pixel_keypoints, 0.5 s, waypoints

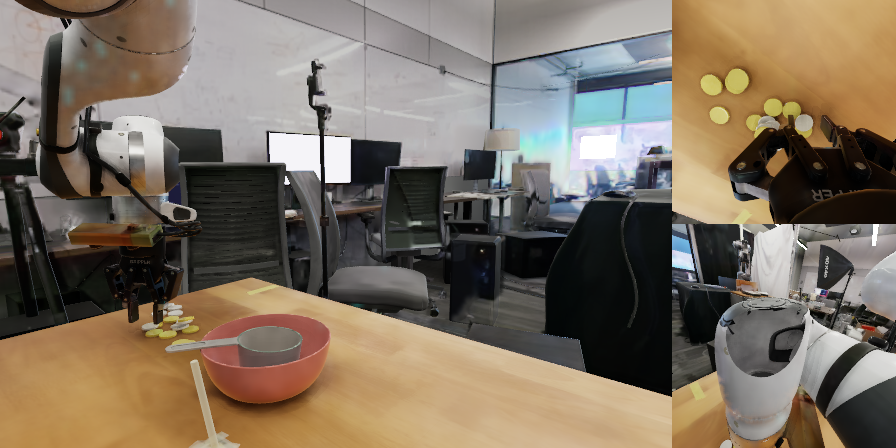R -342 167 718, -1 99 11, -99 -2 11, 40. Camera 285, -2 -99 -14

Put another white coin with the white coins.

R311555509329651514301650512
